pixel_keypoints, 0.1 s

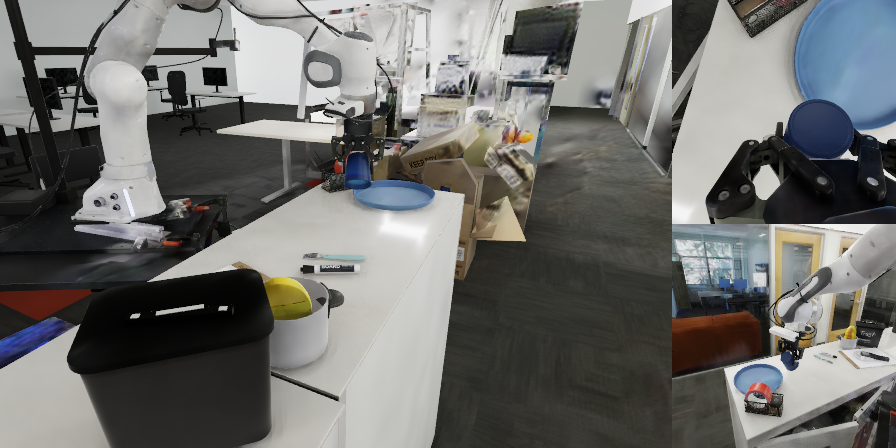R 60 -145 1128, 3 83 55, 100 1 -6, 66. Camera 409, 0 -92 -38

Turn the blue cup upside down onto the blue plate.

R537371517527424533543424536
